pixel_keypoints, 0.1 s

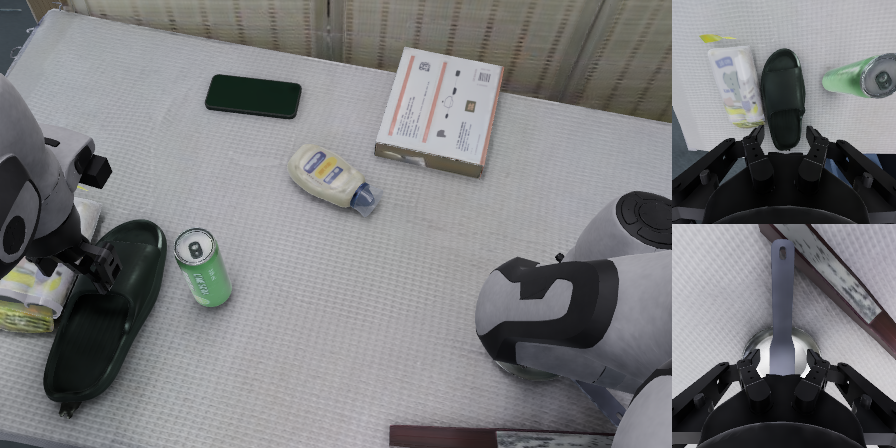R 281 157 869, -1 49 87, -82 49 -29, 72. L -315 61 789, -4 52 85, 95 27 -12, 65. Camera 867, 0 -48 -87

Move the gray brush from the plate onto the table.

R738624502733647501686702503 L171496466250586472183556475
